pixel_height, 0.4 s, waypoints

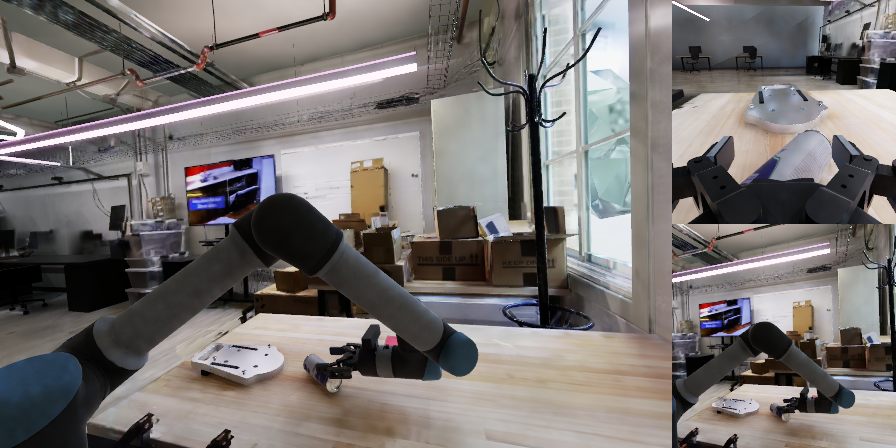R -55 403 769, -92 10 37, 38 0 93, 85. Camera 473, 0 4 100, 100 6 0

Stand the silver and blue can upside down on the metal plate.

R325353087496504495501
